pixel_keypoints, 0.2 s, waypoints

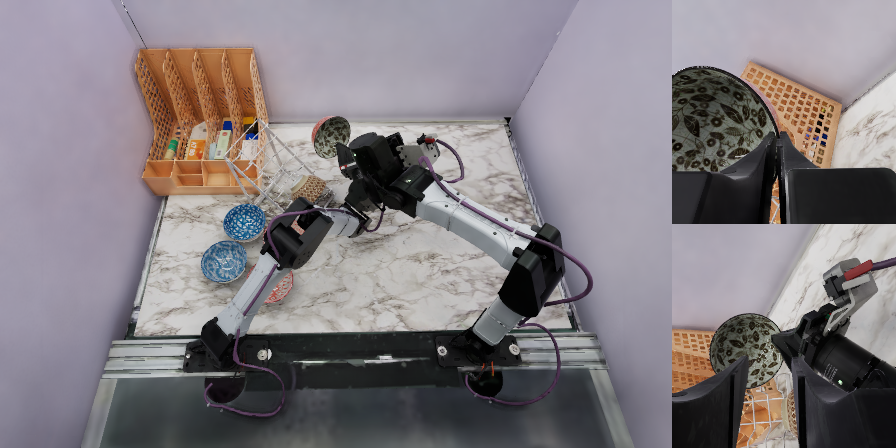R 91 -170 868, 19 -60 78, 49 74 46, 37. L 16 -215 1017, -22 -94 24, 29 17 94, 5. Camera 941, 0 -50 -87

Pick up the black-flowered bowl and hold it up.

R532431500534380502542406498 L529457490518397485516394492
